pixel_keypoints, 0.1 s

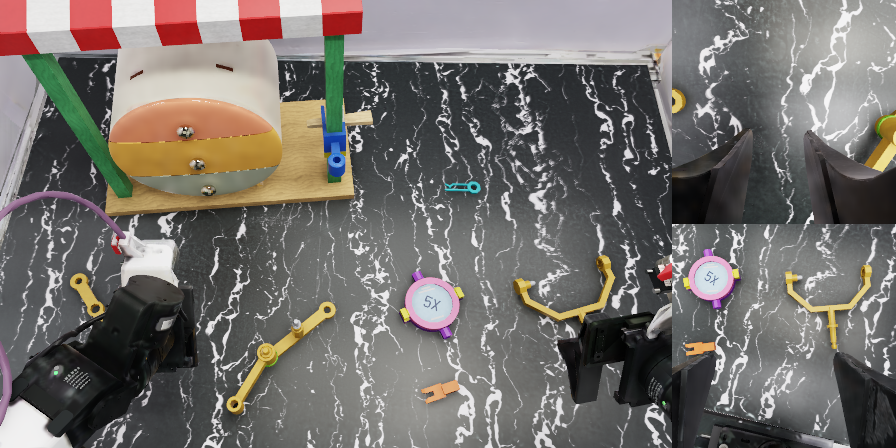R 292 119 631, -15 -47 87, 98 -16 8, 89. L -215 144 782, 1 -22 97, 100 -2 -1, 38. Camera 853, 0 -44 -90

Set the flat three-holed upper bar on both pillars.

R845794500721681500821652500 L271686521305635524267658512
